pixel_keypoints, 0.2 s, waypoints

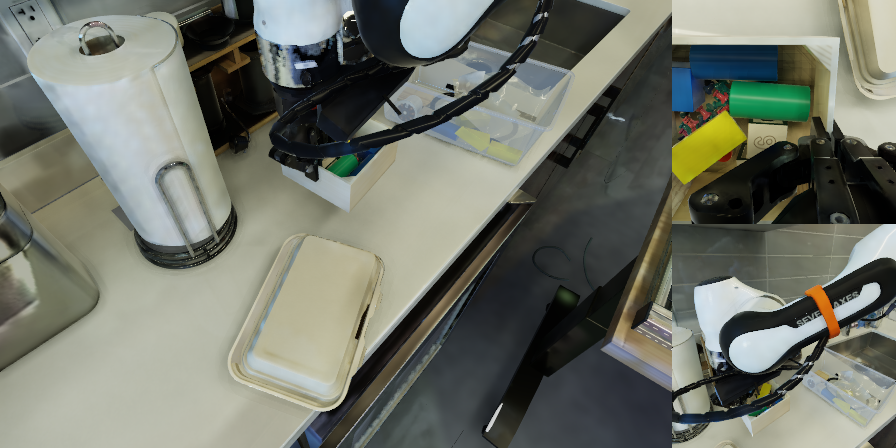R -32 -77 578, 2 57 82, -60 67 -45, 5. Camera 555, 0 -60 -80

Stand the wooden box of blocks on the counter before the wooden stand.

R476273561485375546477386549
